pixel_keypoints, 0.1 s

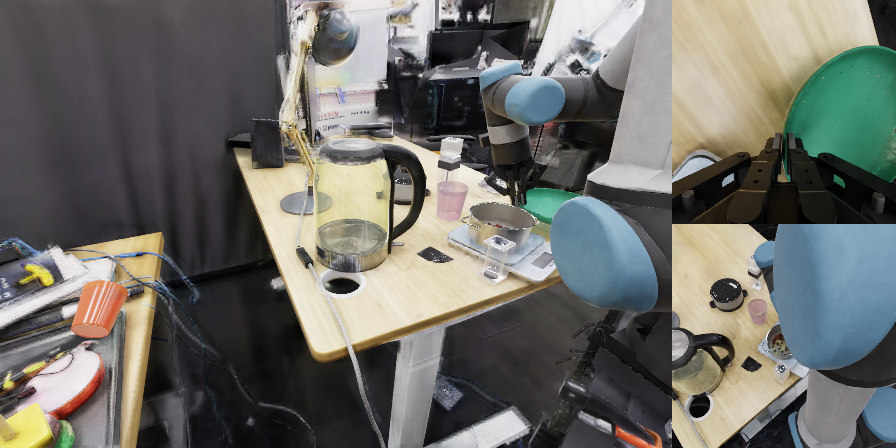R 429 -56 764, 36 84 40, 92 -25 -30, 5. Camera 394, -2 -88 -48

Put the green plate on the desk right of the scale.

R674394500677465499685462502
